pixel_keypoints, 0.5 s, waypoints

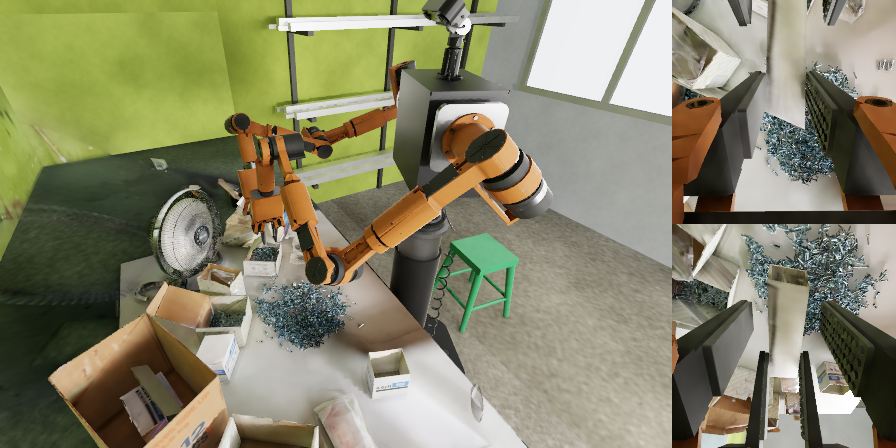R -223 15 1035, 16 96 25, 91 -24 34, 45. L -201 42 992, -11 65 75, 91 -23 34, 26. Base. Camera 868, 0 -83 -56

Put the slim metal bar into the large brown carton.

R419437491415498490439489496 L432481492439520491429524496 B500500500
